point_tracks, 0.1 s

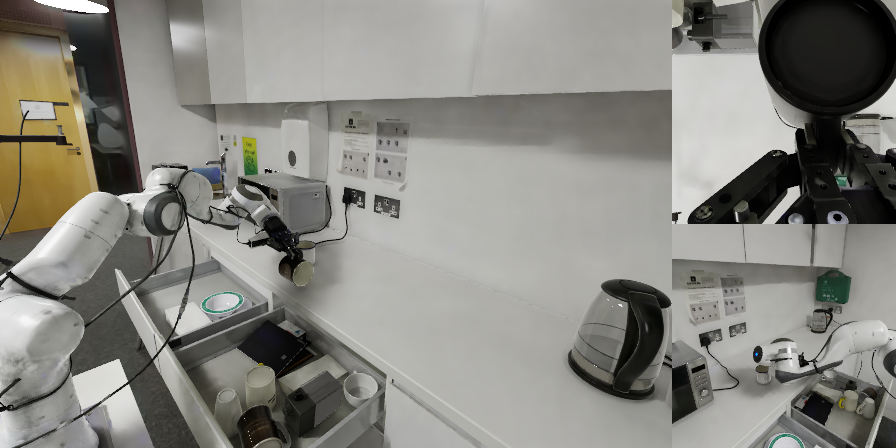R -145 105 1140, 58 67 -47, 75 -19 64, 18. Camera 580, 2 -95 -31
0: (277.3, 230.9, 1.197)
1: (289.8, 255.6, 1.128)
2: (298.7, 252.9, 1.152)

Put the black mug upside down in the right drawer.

0: (277.1, 230.1, 1.194)
1: (291.6, 254.2, 1.130)
2: (296.5, 252.8, 1.143)
